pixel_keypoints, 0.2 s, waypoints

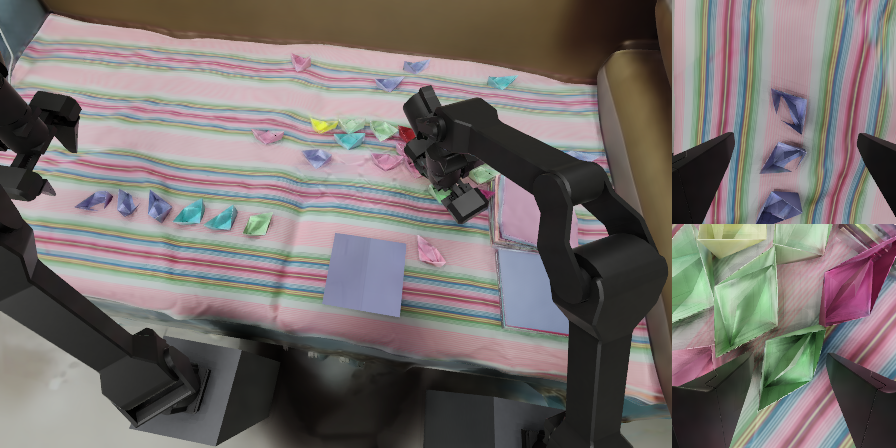R 221 -72 684, 30 25 92, 47 80 -37, 51. L -478 -95 576, -19 41 89, 7 -90 43, 86. Camera 600, 0 -42 -91

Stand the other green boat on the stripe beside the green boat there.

R607412502596427504618470500 L181349500238384498215456502
